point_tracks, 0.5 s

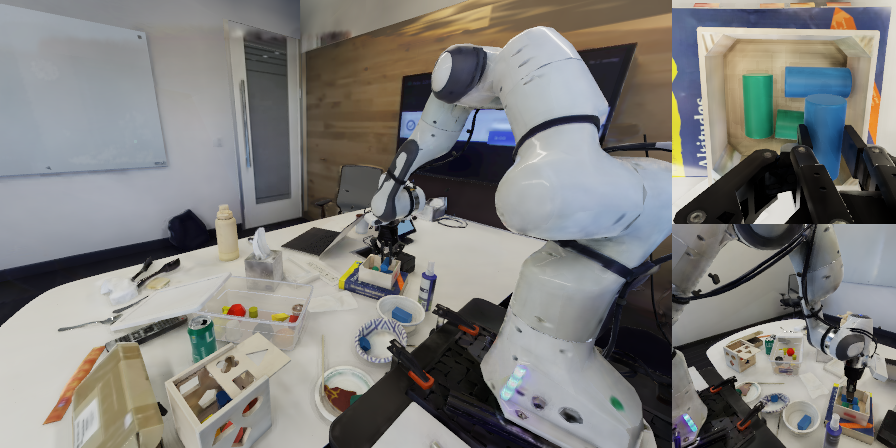R 197 143 1042, 2 92 40, 88 17 -44, 28. Camera 610, 3 -94 -34
0: (388.3, 232.9, 0.994)
1: (380.7, 259.4, 1.052)
2: (392.7, 262.2, 1.031)

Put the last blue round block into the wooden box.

0: (387.6, 239.8, 1.012)
1: (378.5, 264.7, 1.075)
2: (393.4, 268.5, 1.049)
